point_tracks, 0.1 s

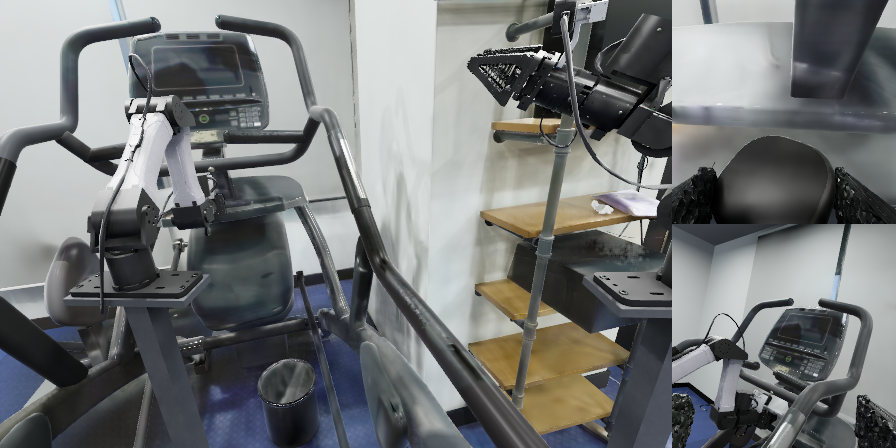R 222 -245 480, -82 -50 30, 54 -48 69, 80. L -406 -65 1028, -26 -19 95, 96 -16 23, 59. Camera 345, -7 -93 -35
0: (566.4, 90.7, 0.444)
1: (475.9, 65.5, 0.445)
2: (491.0, 56.8, 0.514)
10: (204.9, 209.3, 0.914)
11: (222.4, 202.0, 1.037)
12: (196.6, 205.6, 1.019)

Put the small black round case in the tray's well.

0: (565.5, 91.4, 0.445)
1: (474.6, 67.5, 0.447)
2: (489.7, 58.7, 0.516)
10: (206.8, 209.3, 0.937)
11: (217.7, 202.1, 1.055)
12: (205.5, 203.7, 1.047)
